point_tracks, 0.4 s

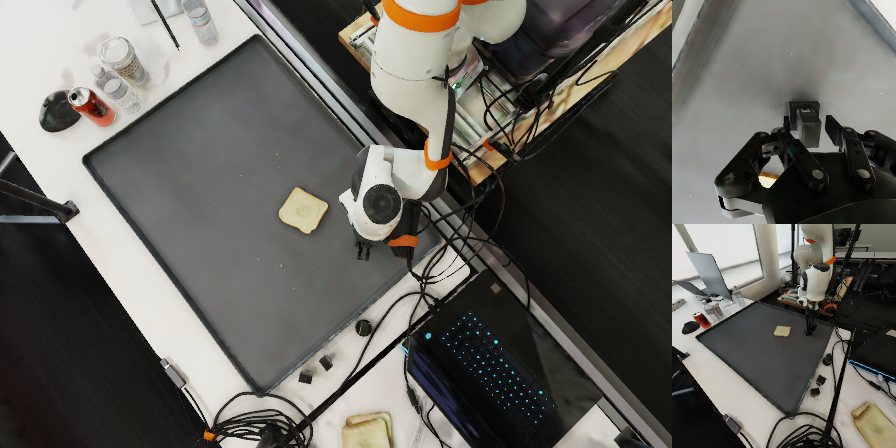R 76 36 1079, 0 21 98, -19 96 -21, 50. Camera 1105, 0 -21 -98
0: (369.2, 228.5, 0.961)
1: (368.0, 224.8, 1.086)
2: (363.0, 251.2, 1.071)

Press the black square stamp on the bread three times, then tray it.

0: (372.0, 221.8, 0.897)
1: (371.8, 211.1, 1.026)
2: (363.7, 254.3, 1.003)
